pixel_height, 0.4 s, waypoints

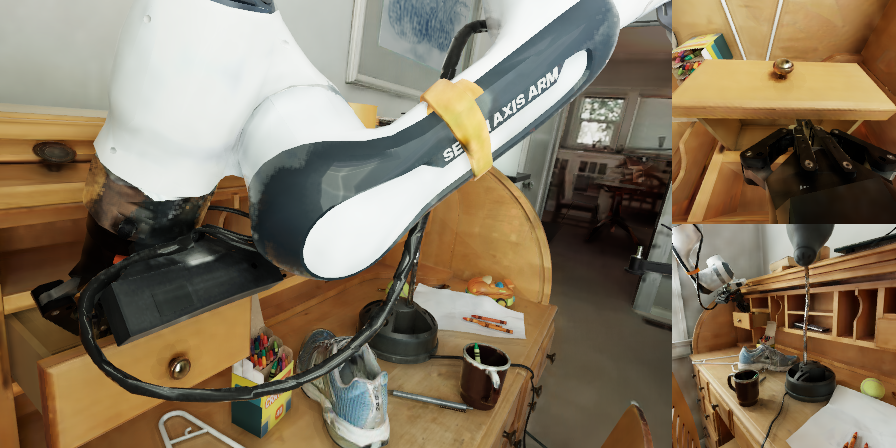R -213 225 359, -40 86 30, -60 0 -80, 6. Camera 436, 2 25 97, 100 -9 0

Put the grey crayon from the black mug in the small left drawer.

R099332212500499500494
